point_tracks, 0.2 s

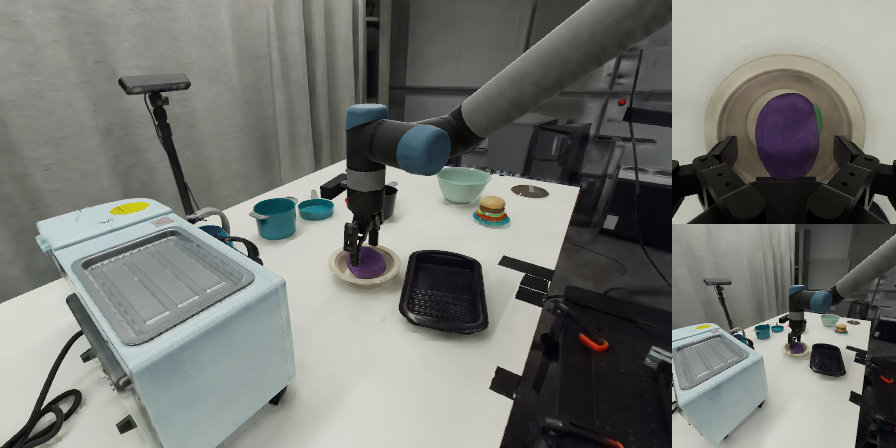R 62 62 728, 3 89 45, 49 -41 77, 85. Camera 446, -3 -89 -45
0: (365.4, 201.6, 0.673)
1: (353.9, 264.6, 0.688)
2: (374.5, 241.6, 0.768)

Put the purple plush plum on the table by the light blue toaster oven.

0: (366.6, 211.3, 0.684)
1: (355.7, 272.7, 0.699)
2: (375.1, 250.1, 0.777)
